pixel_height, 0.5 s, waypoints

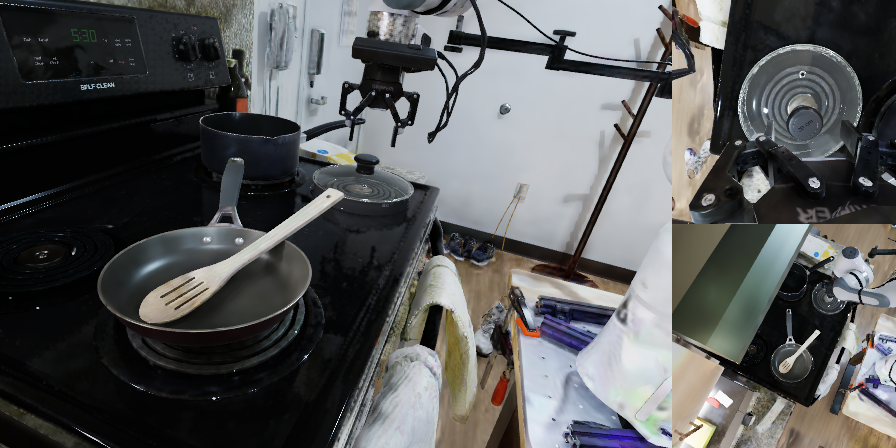R 92 184 753, -1 100 -1, -100 -1 8, 77. Camera 300, 5 44 90, 99 -12 0

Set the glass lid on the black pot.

R371142112501497499499
